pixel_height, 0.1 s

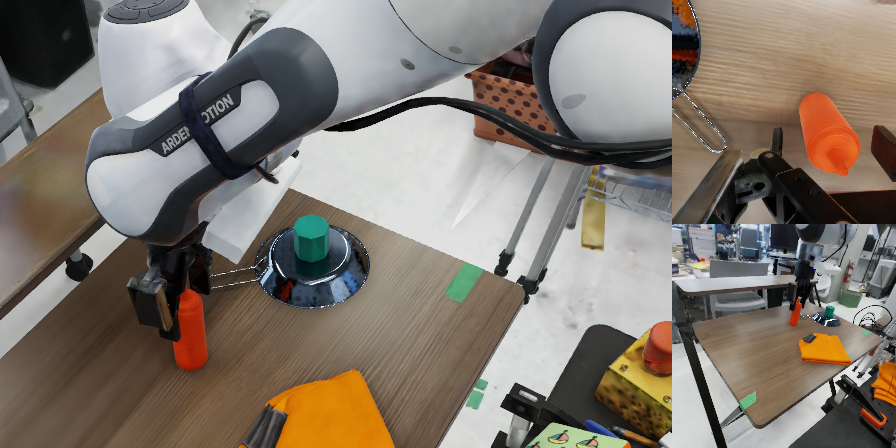R -154 739 603, -2 100 -8, -34 -8 -94, 66. Camera 813, 0 71 70, 100 0 0

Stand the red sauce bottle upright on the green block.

R186310075500500500496
